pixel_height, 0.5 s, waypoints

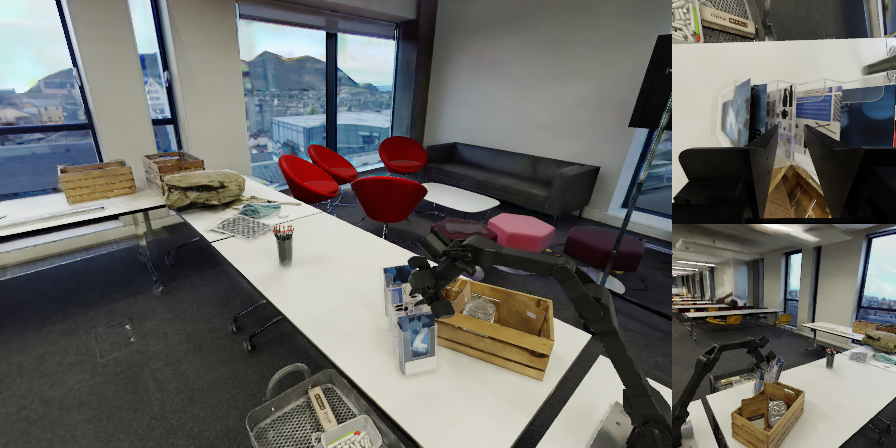R 231 577 800, -45 83 32, -29 -47 83, 29. Camera 778, 0 39 92, 100 0 0

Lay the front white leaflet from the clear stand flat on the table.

R411302190500503500499
